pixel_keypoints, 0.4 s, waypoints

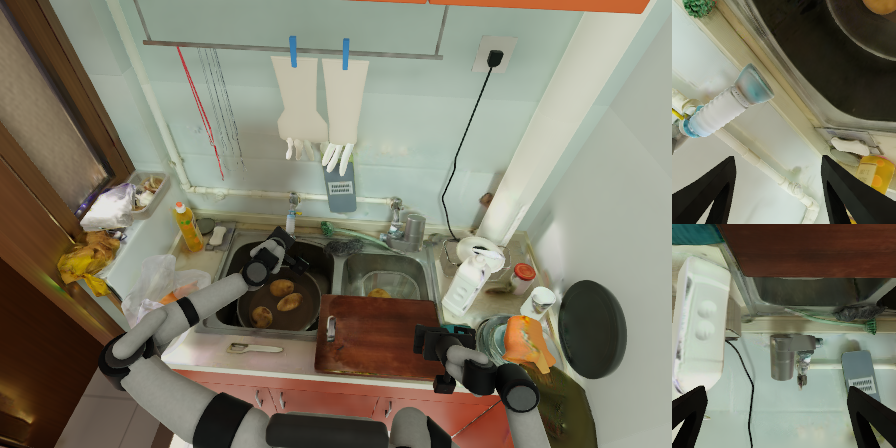R 249 260 817, 3 -14 99, -100 -6 2, 89. L -180 59 1027, -10 -7 99, -64 77 -1, 53. Camera 1189, 2 -68 -73

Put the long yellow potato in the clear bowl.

L435561543436580532442542543
